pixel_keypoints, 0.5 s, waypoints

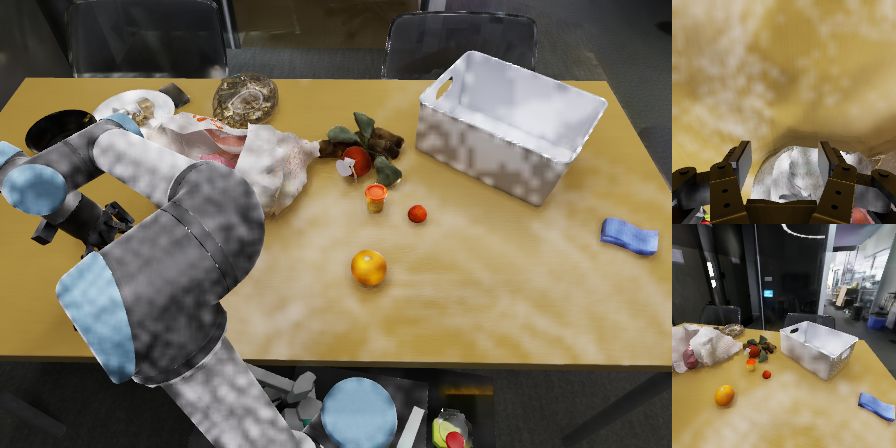R -418 57 950, 50 56 66, 6 -79 62, 52. Camera 852, -1 -62 -78

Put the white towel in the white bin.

R249494502296552514302533488
